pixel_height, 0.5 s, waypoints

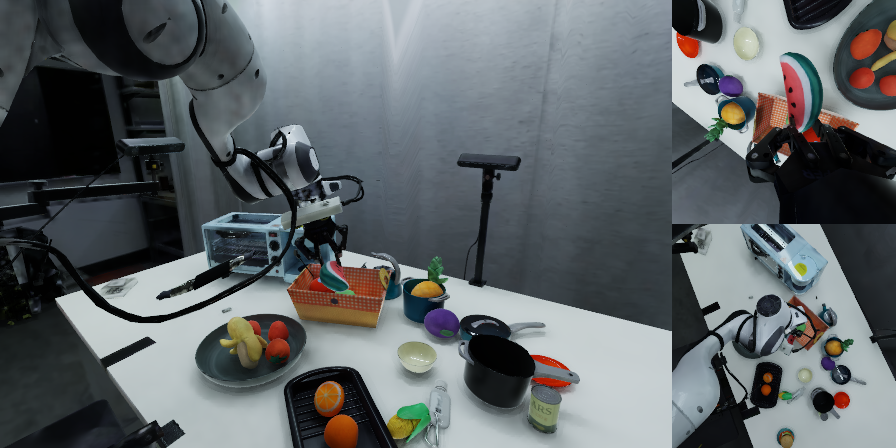R -28 321 775, 25 97 2, -97 25 2, 37. Camera 499, -1 27 96, 100 5 0

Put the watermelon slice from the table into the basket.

R367257161510534493464
